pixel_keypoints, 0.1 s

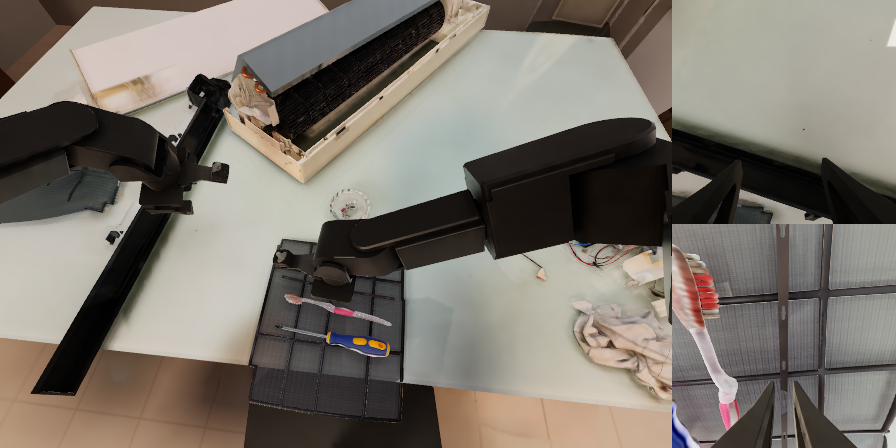R 0 119 570, -1 50 87, 20 -85 49, 14. L -279 -53 567, -1 30 95, 5 95 -30, 60. Base. Camera 582, 0 -50 -87

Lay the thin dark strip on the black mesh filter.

R502556502499607500503578504 L318413500352490498356428501
